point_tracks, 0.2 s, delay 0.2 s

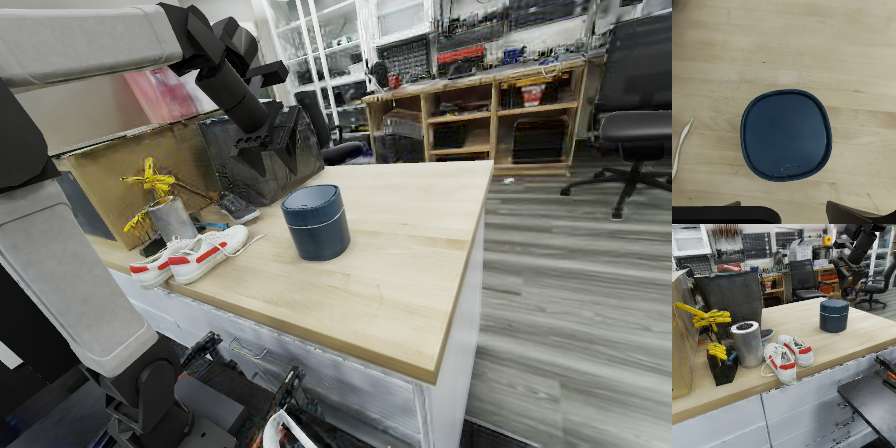R -114 -102 559, 40 42 81, 89 3 -46, 74. Camera 380, -22 -86 -47
0: (234.2, 129.0, 0.461)
1: (258.4, 172.8, 0.580)
2: (297.1, 170.1, 0.537)

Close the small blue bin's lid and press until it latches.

0: (232.6, 130.4, 0.458)
1: (258.0, 172.6, 0.578)
2: (296.7, 169.8, 0.535)
